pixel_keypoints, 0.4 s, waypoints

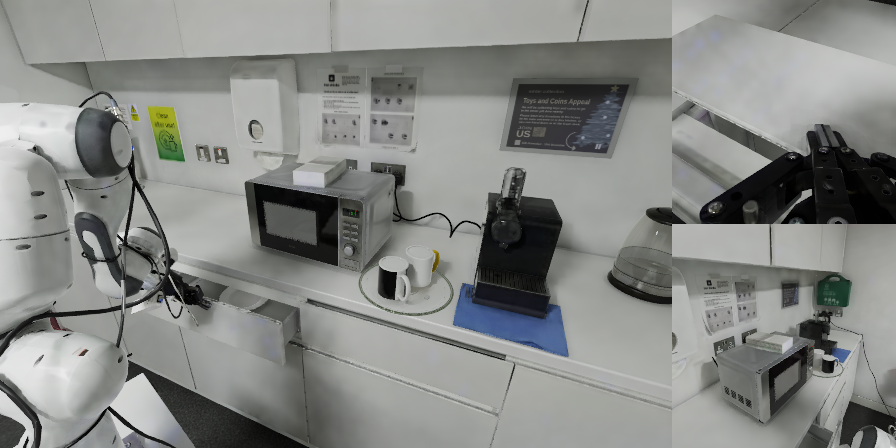R -399 251 1017, 61 60 52, -77 33 54, 0. Camera 580, -1 -91 -42

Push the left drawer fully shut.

R356580565389605562386607562
